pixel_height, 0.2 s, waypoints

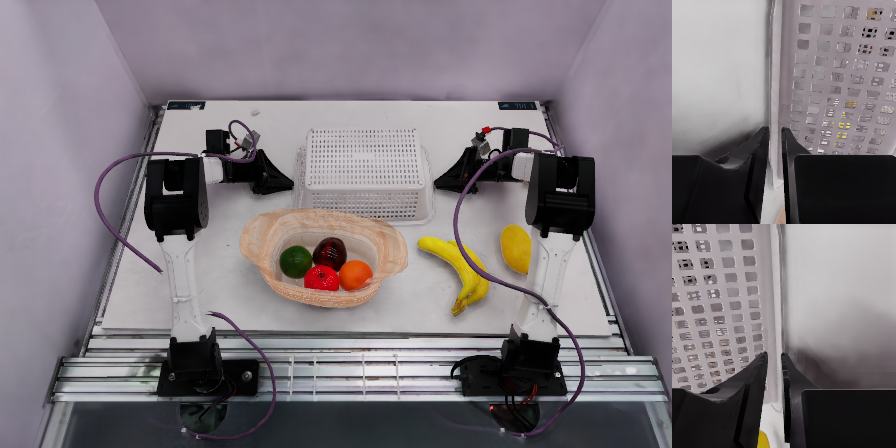R 248 913 684, -83 43 36, 45 89 -3, 12. L -143 918 689, 85 43 32, 44 -90 4, 13. Camera 933, -2 85 52, 100 2 0

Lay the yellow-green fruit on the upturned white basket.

R463173049514508488500 L265178040512494509499
